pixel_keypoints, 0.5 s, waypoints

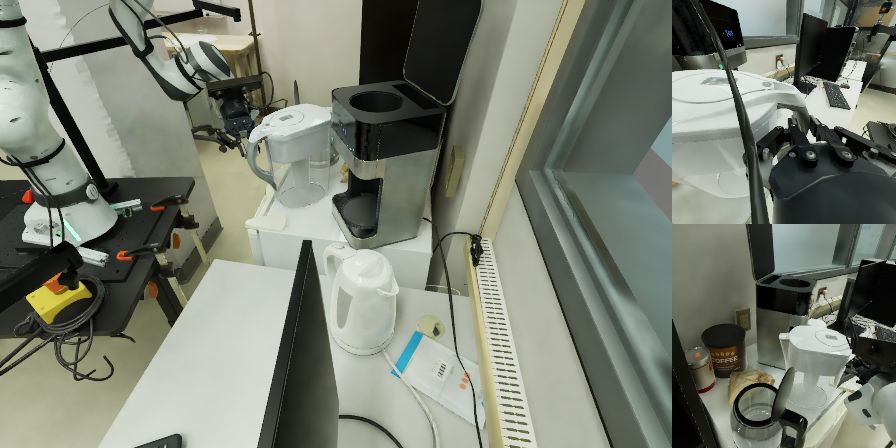R -223 -188 899, 42 81 -41, -90 29 -34, 26. Camera 645, 0 -75 -66

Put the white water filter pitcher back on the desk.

R399326474417372467409375477
